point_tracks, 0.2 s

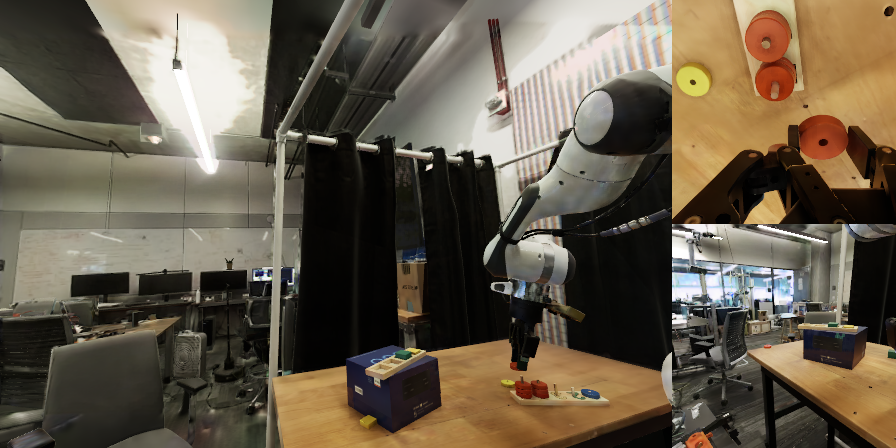R 486 368 721, -16 99 -6, -28 -10 -95, 36. Camera 389, -5 -99 15
0: (524.8, 317.2, 0.728)
1: (515.6, 358.7, 0.748)
2: (523.4, 367.0, 0.694)

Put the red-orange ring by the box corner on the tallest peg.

0: (526.7, 318.5, 0.753)
1: (519.2, 361.6, 0.751)
2: (522.9, 364.3, 0.731)
